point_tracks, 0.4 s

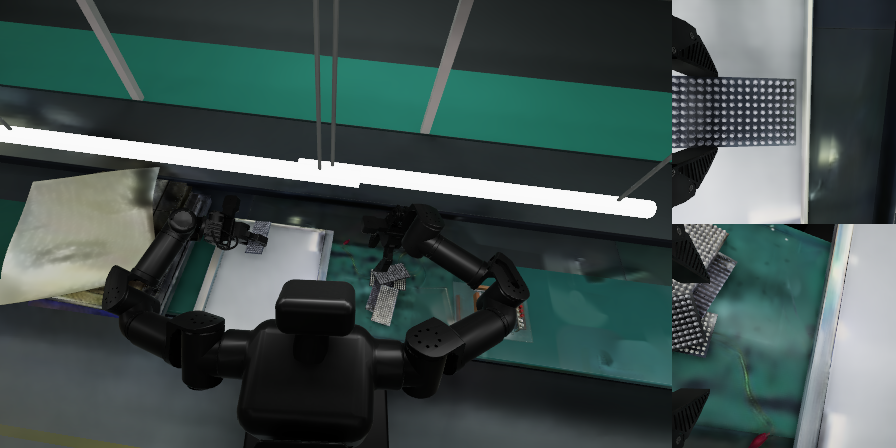R 129 125 1254, -32 62 72, -11 -77 62, 95. L -292 68 1322, 26 29 92, 96 5 -29, 68. Camera 1260, 2 -51 -86
0: (387.7, 239.6, 1.168)
1: (376.2, 274.2, 1.219)
2: (370.4, 246.6, 1.290)
10: (239.6, 233.8, 1.212)
11: (267.0, 243.4, 1.310)
12: (245.6, 241.9, 1.335)

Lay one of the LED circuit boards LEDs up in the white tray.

0: (386.6, 240.2, 1.174)
1: (381.8, 275.4, 1.226)
2: (371.5, 248.8, 1.297)
10: (239.6, 231.9, 1.223)
11: (261.4, 242.4, 1.330)
12: (241.9, 240.3, 1.342)
